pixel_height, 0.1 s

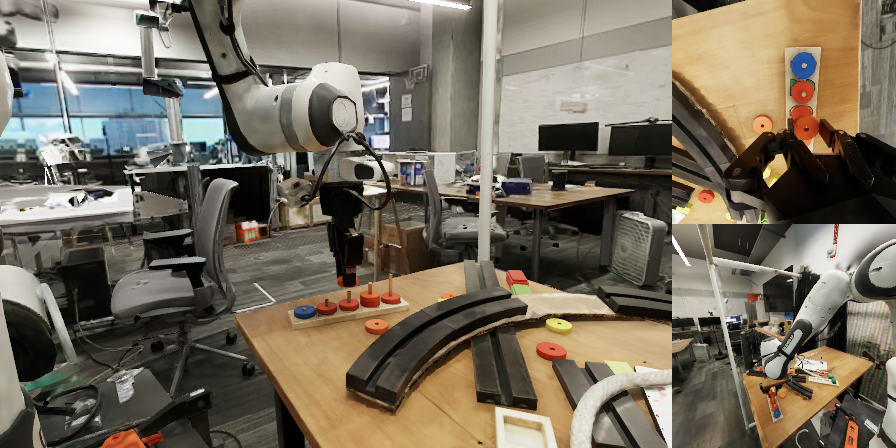R 9 232 646, 1 100 0, -28 0 96, 36. Camera 305, -1 21 98, 100 3 0

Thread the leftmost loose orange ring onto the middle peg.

R345276073500500500464
